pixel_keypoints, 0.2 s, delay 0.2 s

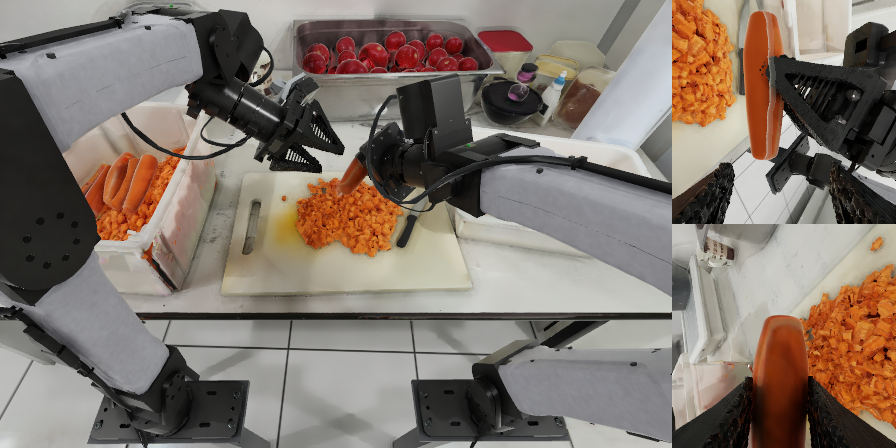R 53 -104 561, -39 -19 90, 56 73 40, 35. L -16 -100 502, 80 40 44, 57 -30 -77, 61. Camera 562, 1 -61 -79

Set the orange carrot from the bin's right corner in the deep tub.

R572401478525381483531395463 L422339521510382506480423513
